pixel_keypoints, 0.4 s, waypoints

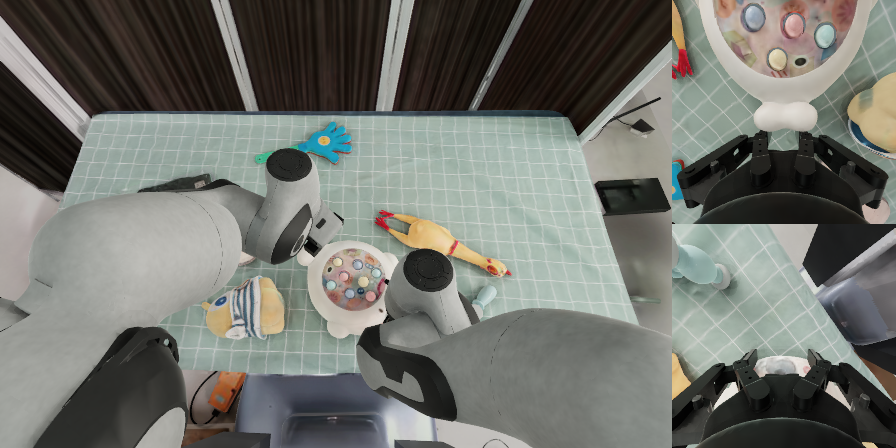R 134 207 814, 1 44 90, -64 70 -33, 79. L -75 41 864, -1 40 91, -63 71 -32, 38. Camera 867, 0 -41 -91

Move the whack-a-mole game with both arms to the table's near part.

R579648484580634488555688489 L481529488474573488492542491
